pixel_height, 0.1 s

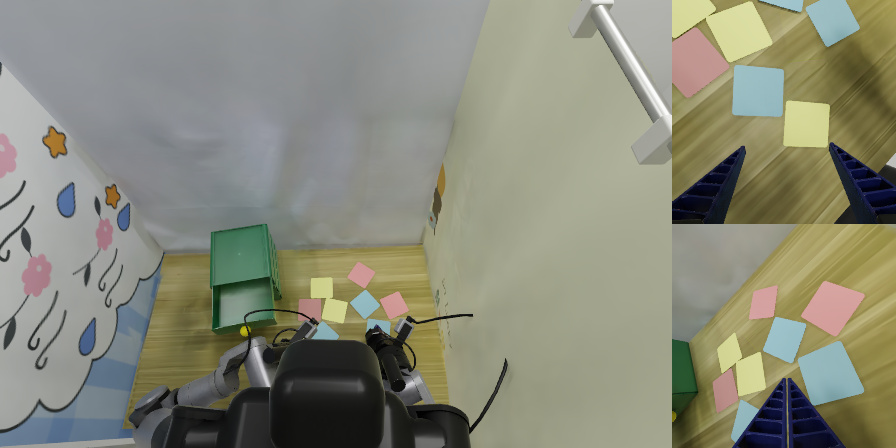R 105 1159 265, -9 66 75, 78 51 -36, 4. L -95 1167 183, 40 88 24, 78 -19 -60, 85. Camera 1266, -2 88 48, 100 2 0

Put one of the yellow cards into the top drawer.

R388341102498504502499 L322359079492508521501
